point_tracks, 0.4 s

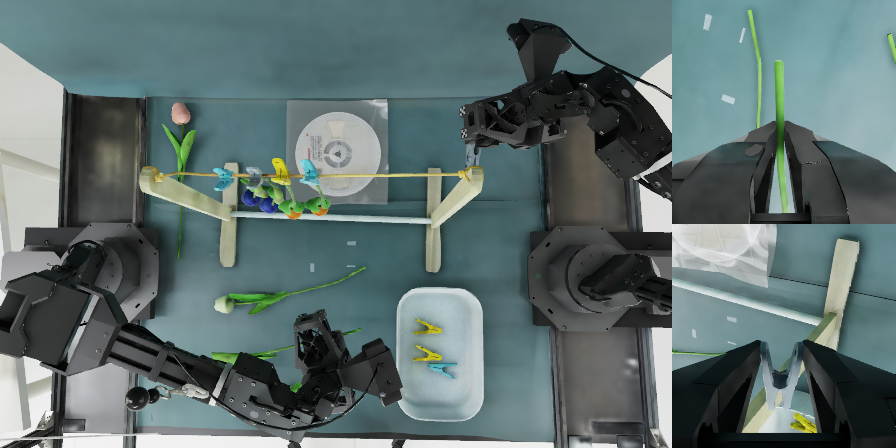R 218 -133 717, -36 7 93, 93 -2 36, 21. L 3 185 766, 24 -25 94, 32 93 16, 1. Camera 975, -3 -10 -99
0: (538.2, 114.8, 0.605)
1: (467.4, 136.6, 0.709)
2: (489.7, 137.8, 0.724)
10: (317.2, 377.4, 0.653)
11: (339.7, 342.7, 0.768)
12: (335.5, 331.0, 0.764)

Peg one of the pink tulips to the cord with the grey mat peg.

0: (548.6, 85.3, 0.515)
1: (449.2, 101.0, 0.597)
2: (466.8, 93.8, 0.618)
10: (314.2, 383.2, 0.610)
11: (351.0, 321.4, 0.700)
12: (343.0, 312.1, 0.694)
